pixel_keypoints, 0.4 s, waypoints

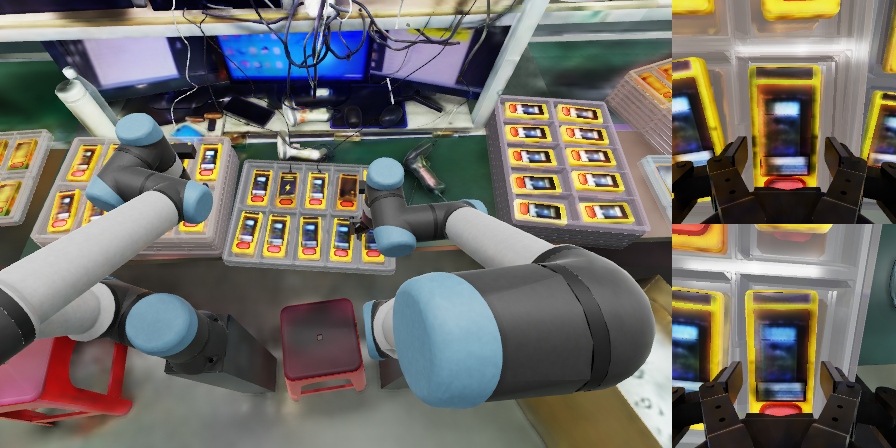R 102 34 975, 1 47 88, 100 0 0, 63. L -383 -48 944, 1 47 88, 100 1 -1, 63. Camera 925, 0 -48 -88

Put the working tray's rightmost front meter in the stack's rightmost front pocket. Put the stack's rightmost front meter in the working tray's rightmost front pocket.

R541489509523520508550520508 L339438511373476509343476509
